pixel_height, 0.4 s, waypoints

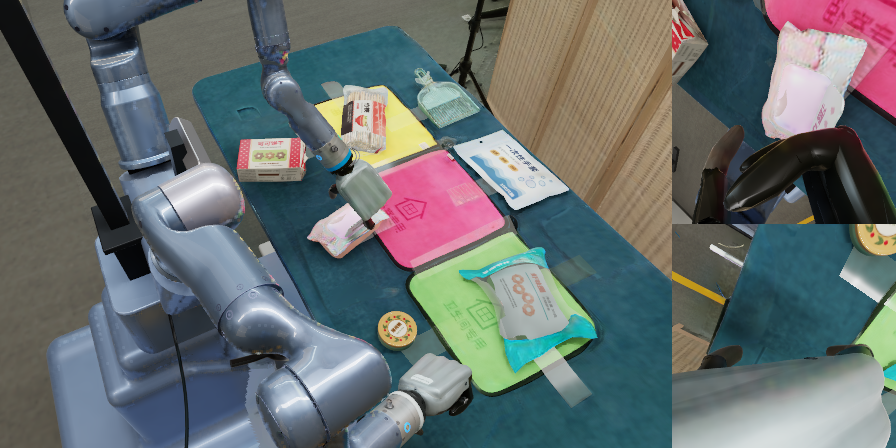R 155 842 297, 3 100 2, 57 -3 82, 85, tips -13 76 136, -19 148 143, -28 81 97, -43 83 85, -58 80 72. L 28 840 711, -35 91 21, 78 41 -47, 77, tips 13 77 136, 23 143 144, 37 80 103, 46 81 82, 59 86 68. Camera 934, 0 78 62, 100 0 0

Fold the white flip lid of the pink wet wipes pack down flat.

R434405092500500500506t500500500i500500500 L337199086500500500498i500500500
